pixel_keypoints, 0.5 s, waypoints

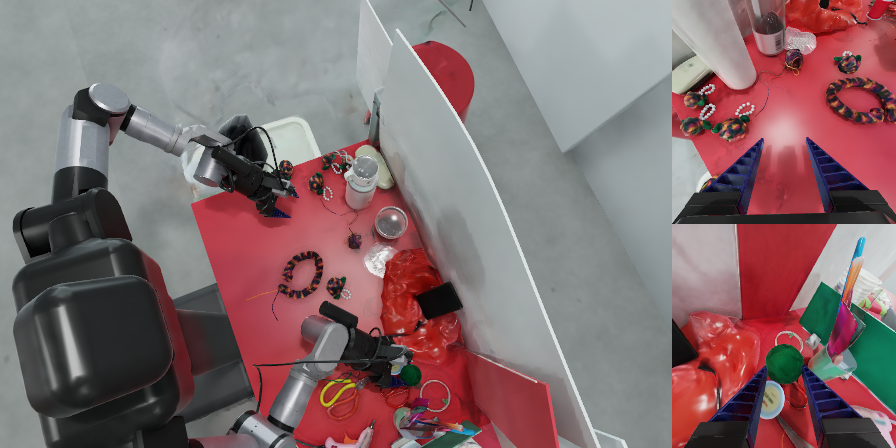R 186 392 1121, 79 45 41, -22 84 -50, 48. L -129 -52 1256, 65 39 65, -34 92 -22, 63. Camera 1284, 0 -22 -97

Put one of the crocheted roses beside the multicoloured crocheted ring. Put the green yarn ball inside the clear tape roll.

R536700500572705498568740502 L410369519433422524445382525
